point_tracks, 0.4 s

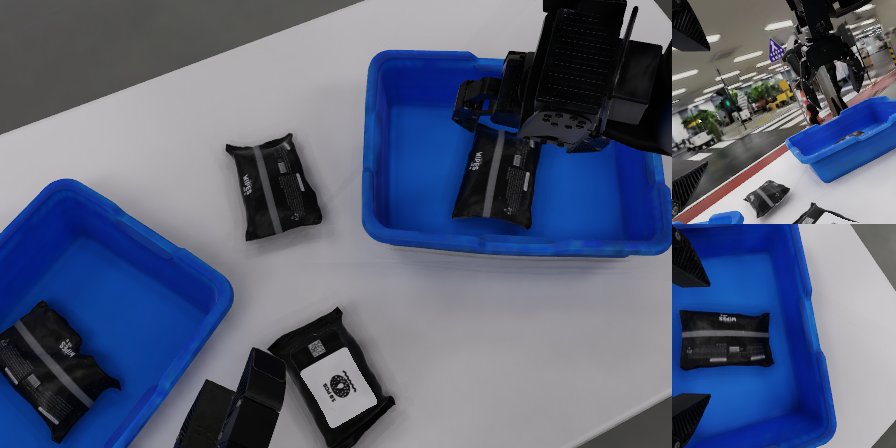R 184 -91 789, 8 10 99, 97 22 -10, 91. L -65 101 584, 27 -81 53, -45 38 81, 93. Camera 810, 0 -43 -90
0: (542.6, 100.7, 0.670)
1: (466.2, 120.1, 0.795)
2: (576.9, 143.9, 0.783)
10: (187.2, 525.9, 0.521)
11: (221.8, 378.7, 0.630)
12: (277.4, 341.7, 0.538)

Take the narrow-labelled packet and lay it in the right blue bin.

0: (546.1, 90.8, 0.660)
1: (467.1, 110.4, 0.784)
2: (579.0, 135.3, 0.774)
10: (187.0, 525.8, 0.521)
11: (221.7, 378.6, 0.630)
12: (277.4, 341.5, 0.538)
